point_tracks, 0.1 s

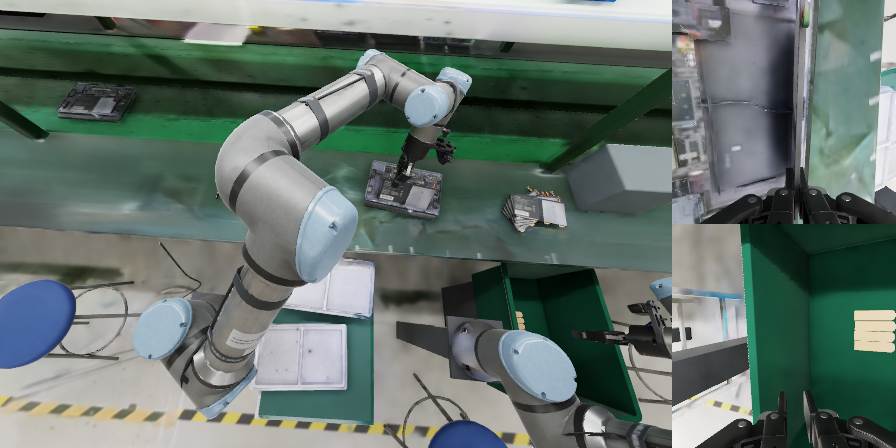R 752 343 723, -44 28 85, 89 23 39, 18. L 193 -131 757, -26 64 72, -19 70 -69, 6. Camera 752, 1 -35 -93
0: (638.7, 339.9, 0.621)
1: (575.8, 334.3, 0.715)
2: (581.7, 334.9, 0.730)
10: (413.8, 151.6, 0.671)
11: (395.4, 186.0, 0.748)
12: (395.5, 181.5, 0.766)

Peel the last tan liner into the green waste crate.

0: (683.3, 343.5, 0.542)
1: (605.7, 336.5, 0.634)
2: (610.9, 337.0, 0.650)
10: (414.0, 151.9, 0.675)
11: (395.6, 188.3, 0.745)
12: (395.8, 179.4, 0.779)
